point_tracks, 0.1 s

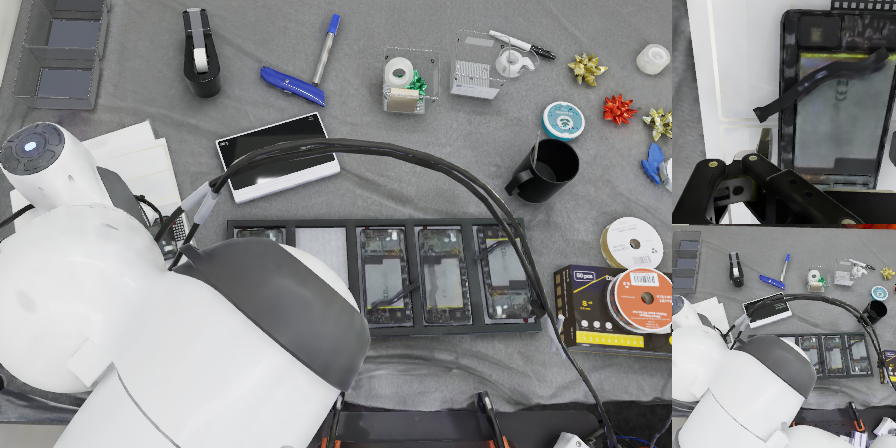R -337 37 909, -6 35 94, -29 -90 32, 86. Camera 899, 7 -35 -93
0: (104.1, 221.0, 0.796)
1: (134.1, 277.6, 0.892)
2: (123.1, 217.5, 0.925)

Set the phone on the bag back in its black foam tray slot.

0: (104.1, 221.0, 0.796)
1: (132.0, 266.0, 0.898)
2: (125.1, 228.4, 0.919)
